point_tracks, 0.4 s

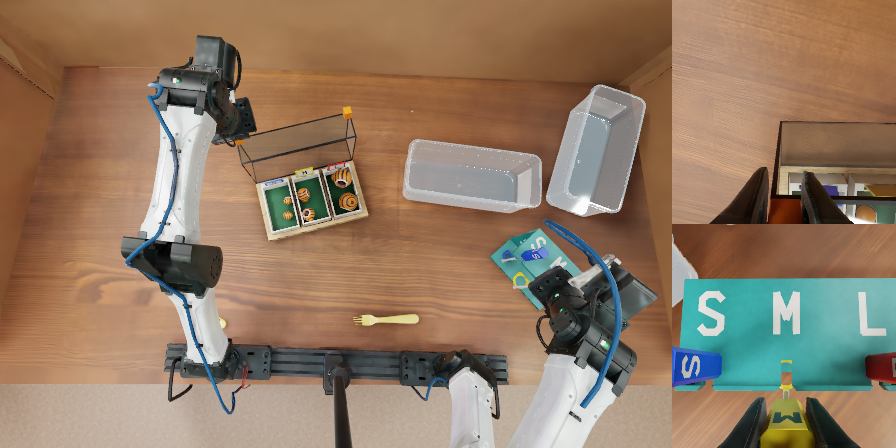R 425 116 662, 40 -16 90, 64 76 -15, 18. L -212 -199 729, -8 -5 100, 97 -25 6, 16. Camera 862, 0 -20 -98
0: (569.2, 308.0, 0.554)
1: (549.2, 276.5, 0.665)
2: (563.6, 291.7, 0.659)
10: (221.6, 115.4, 0.610)
11: (244.4, 128.4, 0.730)
12: (227.7, 132.3, 0.728)

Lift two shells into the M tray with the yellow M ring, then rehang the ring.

0: (575.8, 303.7, 0.548)
1: (559.1, 274.6, 0.656)
2: (567.7, 283.7, 0.653)
10: (224.0, 116.8, 0.611)
11: (245.6, 131.2, 0.732)
12: (231.3, 134.3, 0.730)
